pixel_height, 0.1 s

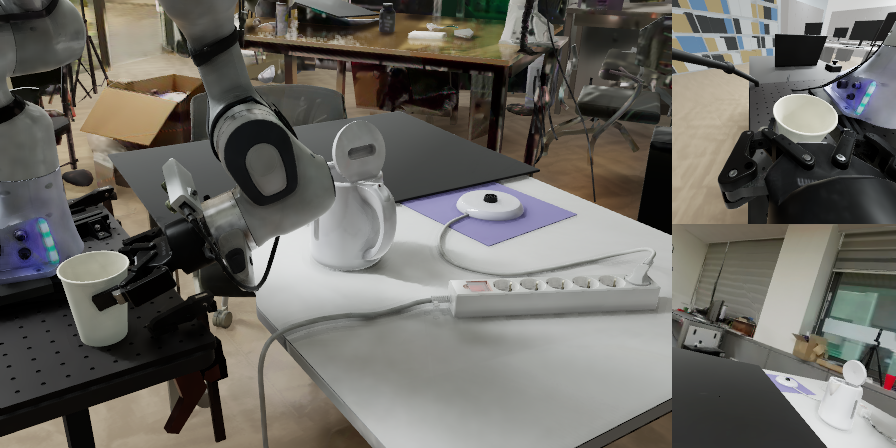R -319 450 792, -90 34 -28, -30 -1 95, 88. Camera 525, 0 41 91, 100 0 0

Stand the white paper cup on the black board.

R095287075500500500494
